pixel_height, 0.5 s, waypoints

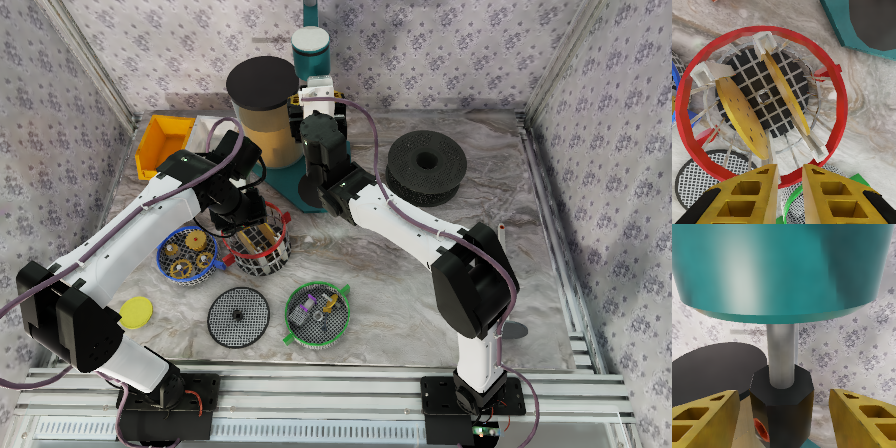R -48 551 578, -10 1 100, 100 0 10, 51. L -182 705 393, 12 97 22, 95 -18 25, 12. Camera 877, -1 88 48, 100 2 0

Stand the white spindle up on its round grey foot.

R316097328501499500501 L253222172500500500499
